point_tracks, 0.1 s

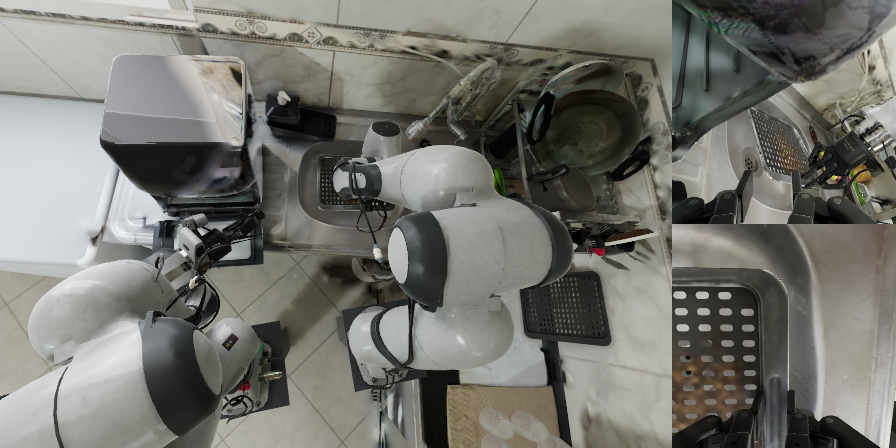R 92 -58 1030, -7 48 87, 1 87 -49, 23. L -222 -22 869, 65 -55 53, 61 -4 -79, 36. Camera 1014, 8 -26 -96
0: (369.3, 185.4, 0.925)
1: (363.1, 201.4, 1.040)
2: (363.8, 212.1, 1.020)
10: (221.7, 240.6, 0.806)
11: (261.8, 215.7, 0.847)
12: (253.7, 216.8, 0.891)

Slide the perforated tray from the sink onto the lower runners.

0: (373.3, 189.9, 0.874)
1: (365.9, 210.2, 0.981)
2: (365.5, 215.5, 0.971)
10: (250.3, 240.2, 0.823)
11: (289.2, 215.8, 0.853)
12: (283.8, 220.1, 0.903)
